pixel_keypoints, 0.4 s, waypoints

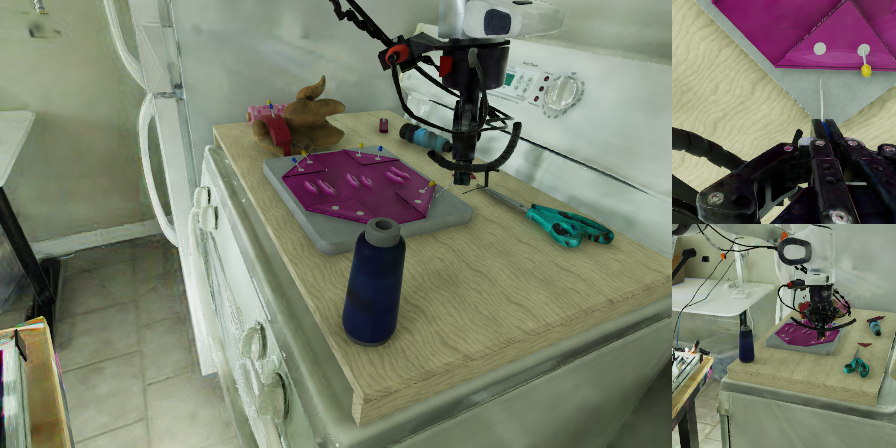R 172 -67 526, 6 88 46, 34 -45 82, 6. Camera 348, 5 -85 -53

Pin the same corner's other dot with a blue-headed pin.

R628292502617433510618425501
